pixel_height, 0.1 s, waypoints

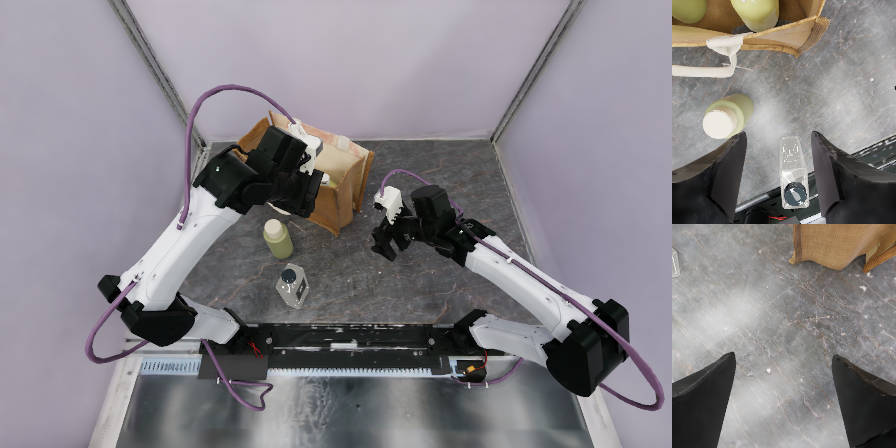R 107 694 356, -68 62 39, 53 4 85, 77. L -91 557 375, 28 78 56, 89 0 -45, 53. Camera 864, -2 87 49, 100 2 0

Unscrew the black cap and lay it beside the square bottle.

R372247151505474510499 L292230286485494507501
